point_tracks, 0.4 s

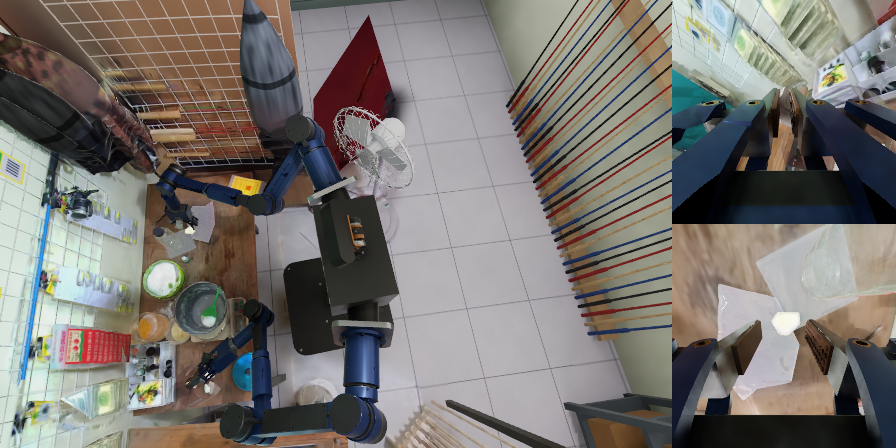R -649 11 1539, -13 41 90, -99 -7 -12, 46. L -491 539 1194, -76 65 -8, -36 -30 88, 9. Camera 1516, 0 -34 -94
0: (180.2, 214.5, 1.431)
1: (195.3, 227.1, 1.543)
2: (179.6, 226.0, 1.535)
10: (218.9, 358.8, 1.204)
11: (191.1, 379.9, 1.207)
12: (191.1, 386.0, 1.181)

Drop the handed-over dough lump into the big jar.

0: (180.5, 215.2, 1.431)
1: (195.8, 227.7, 1.543)
2: (179.7, 226.7, 1.535)
10: (218.6, 359.8, 1.214)
11: (188.9, 376.2, 1.226)
12: (193.3, 391.6, 1.182)
